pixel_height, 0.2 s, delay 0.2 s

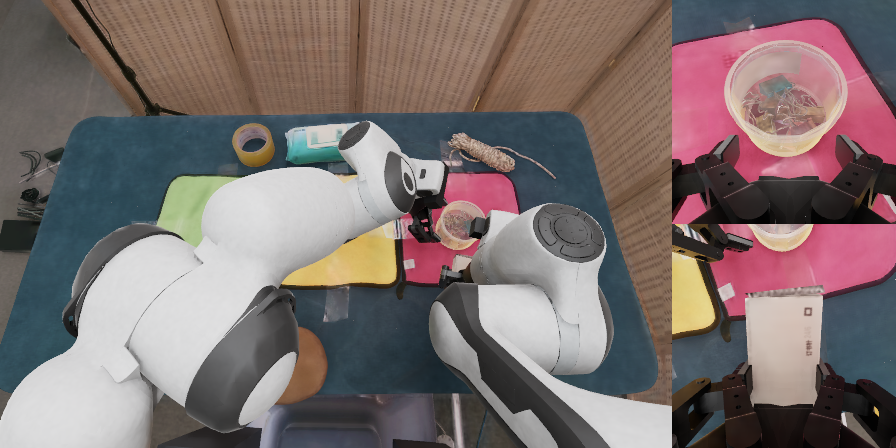R 230 684 140, 0 100 2, 97 1 -26, 49. L 226 791 325, 62 76 -18, -27 -1 -96, 85. Camera 829, -1 93 37, 100 1 0

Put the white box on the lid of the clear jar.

R469265140497494500460 L415219072500508501501
